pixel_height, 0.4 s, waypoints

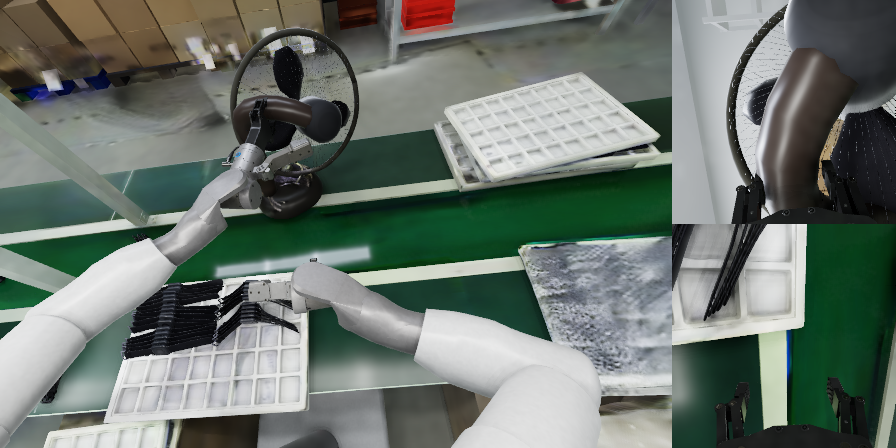R -135 666 261, -18 88 43, -9 -45 89, 72. L -221 417 609, 14 -2 99, 0 100 2, 53. Camera 761, -11 84 54, 99 13 0

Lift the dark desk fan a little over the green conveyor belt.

R316281094500500500500 L269114339498499500520
